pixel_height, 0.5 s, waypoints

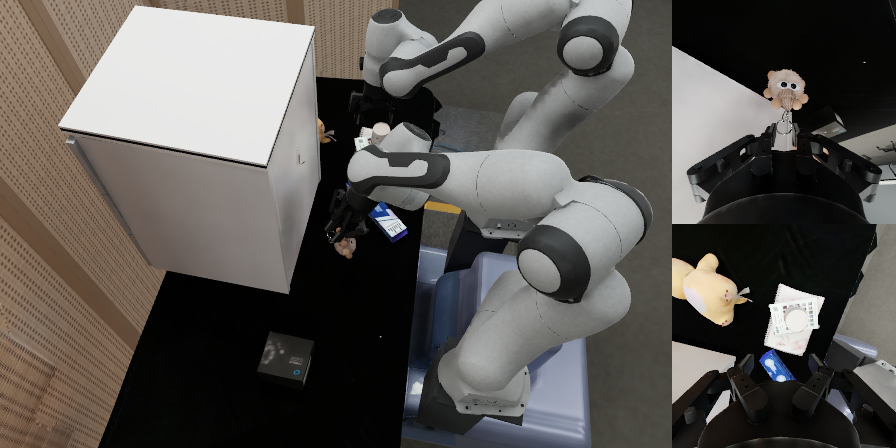R 106 1117 1019, -3 100 -6, 100 4 6, 85. L -3 1100 648, -52 82 -25, 46 2 -89, 26. Camera 1317, 0 85 52, 100 0 0

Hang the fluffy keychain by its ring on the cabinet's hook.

R374120200500500500501 L332190321490544529490
